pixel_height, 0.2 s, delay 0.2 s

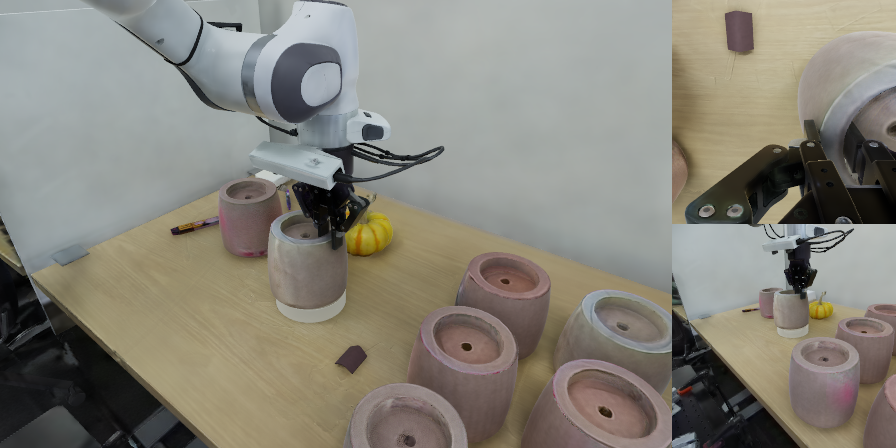R -9 394 594, 1 100 -2, -80 2 60, 23. Camera 556, 0 52 85, 100 0 0

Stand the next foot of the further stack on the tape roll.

R333240156503500501477
